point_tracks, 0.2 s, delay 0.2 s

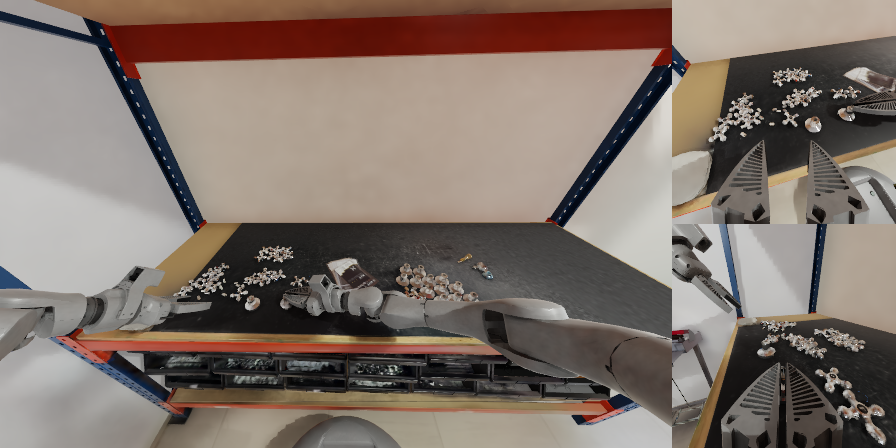R -183 271 718, -88 10 47, 36 -50 79, 8. L -451 253 606, 20 32 93, 96 13 -25, 75. Base. Camera 665, -2 -85 -53
0: (313.8, 297.6, 0.662)
1: (285.9, 298.0, 0.707)
2: (290.0, 292.2, 0.729)
10: (155.9, 305.6, 0.495)
11: (208.0, 306.0, 0.594)
12: (185.0, 298.9, 0.618)
base: (0.000, 0.000, 0.000)

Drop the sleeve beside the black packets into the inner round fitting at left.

0: (314.3, 299.0, 0.663)
1: (286.1, 297.9, 0.708)
2: (289.8, 292.6, 0.728)
10: (155.9, 305.6, 0.495)
11: (208.0, 305.9, 0.594)
12: (185.0, 299.0, 0.618)
base: (0.000, 0.000, -0.001)
